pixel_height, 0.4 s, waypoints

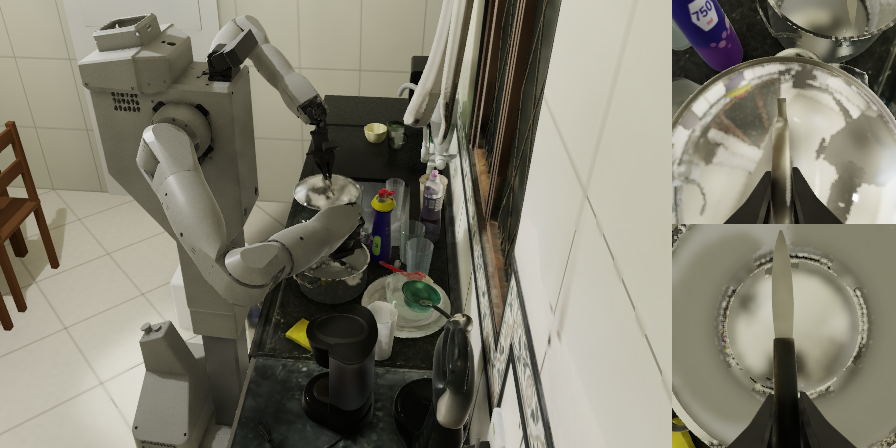R 2 1132 1481, -18 91 37, 90 1 43, 16. L -27 1055 1823, 19 81 -55, -94 -1 -33, 13. Camera 1281, 0 56 83, 100 0 0

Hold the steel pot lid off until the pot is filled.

R338266114500500499485 L329175230500501499487
